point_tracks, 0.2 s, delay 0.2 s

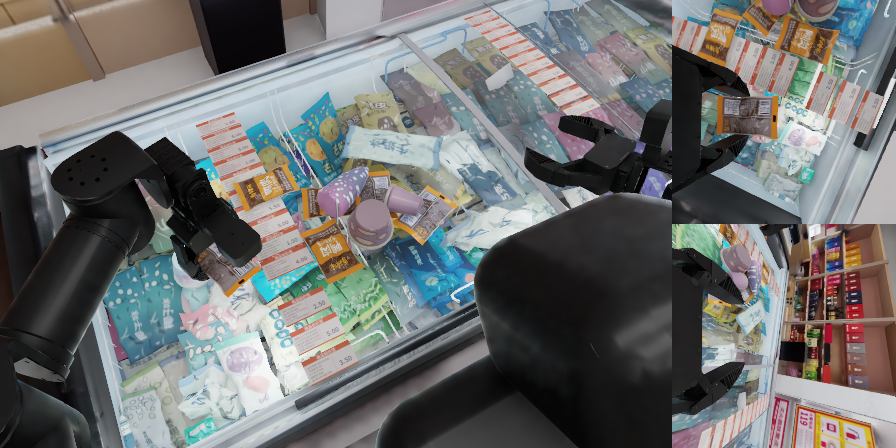R 332 -148 772, -65 -48 59, 74 -58 35, 94. L -198 62 794, 2 55 84, -68 62 -39, 66. Camera 757, 0 -51 -86
0: (606.8, 164.3, 0.701)
1: (514.4, 153.1, 0.752)
2: (554.8, 118.1, 0.792)
10: (201.7, 221.9, 0.694)
11: (200.3, 277.1, 0.778)
12: (239.5, 244.3, 0.811)

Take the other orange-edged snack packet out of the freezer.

10: (229.7, 202.9, 0.714)
11: (226.9, 257.4, 0.800)
12: (261.3, 228.5, 0.830)
